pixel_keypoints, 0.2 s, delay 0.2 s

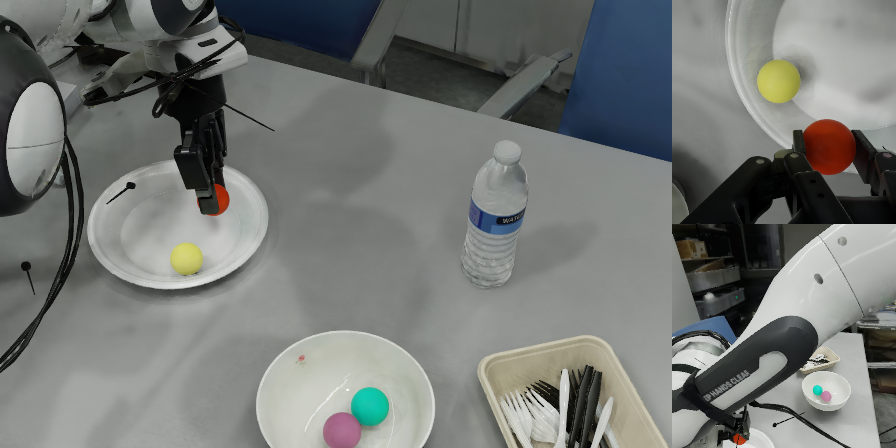R -149 -33 1100, 11 89 45, 11 -46 88, 38. Camera 835, 0 -71 -71

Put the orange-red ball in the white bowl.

R354313492367470493377442490
